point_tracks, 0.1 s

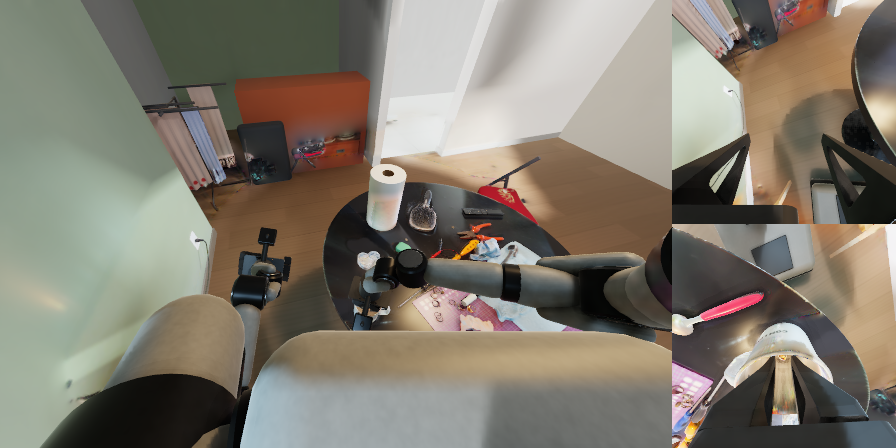R 89 236 644, 1 70 71, -95 -21 23, 18. L -203 111 680, -13 -9 99, 98 15 14, 89. Base. Camera 668, -1 -70 -72
0: (371.4, 285.0, 0.559)
1: (373.9, 308.4, 0.640)
2: (360.7, 304.4, 0.649)
10: (260.8, 272.9, 0.562)
11: (287.0, 262.9, 0.688)
12: (250.0, 258.3, 0.673)
base: (0.000, 0.000, 0.000)

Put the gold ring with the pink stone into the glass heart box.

0: (371.3, 285.1, 0.558)
1: (375.2, 308.9, 0.639)
2: (359.0, 304.1, 0.649)
10: (260.9, 272.9, 0.562)
11: (287.0, 262.9, 0.688)
12: (250.0, 258.3, 0.673)
